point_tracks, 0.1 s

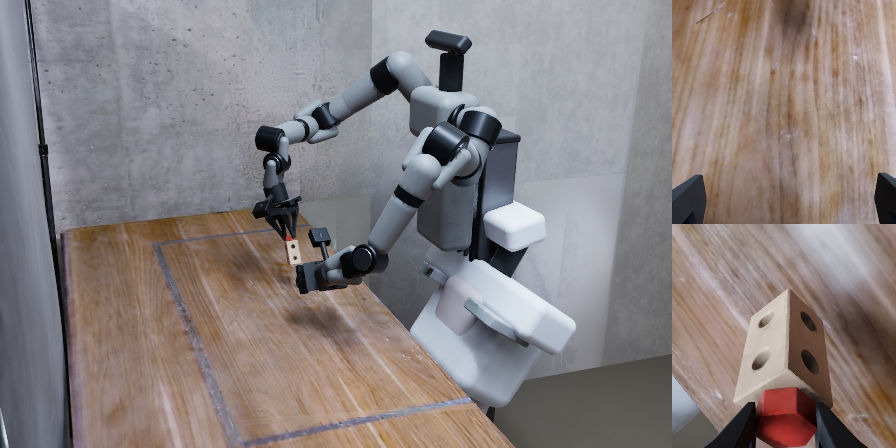R -122 29 1940, 28 95 13, -88 20 42, 23. L -56 136 1797, -37 23 90, 91 -9 40, 69. Camera 824, 0 -94 -34
0: (275.1, 190.6, 1.924)
1: (295.9, 233.4, 1.931)
2: (281.6, 236.7, 1.949)
10: (330.8, 272.2, 1.689)
11: (329.7, 278.9, 1.815)
12: (295.1, 283.3, 1.779)

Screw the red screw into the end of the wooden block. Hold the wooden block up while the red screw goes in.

0: (273.8, 187.2, 1.944)
1: (288.9, 230.5, 1.967)
2: (282.4, 231.3, 1.976)
10: (333.4, 273.6, 1.672)
11: (332.1, 280.4, 1.798)
12: (296.8, 284.6, 1.762)
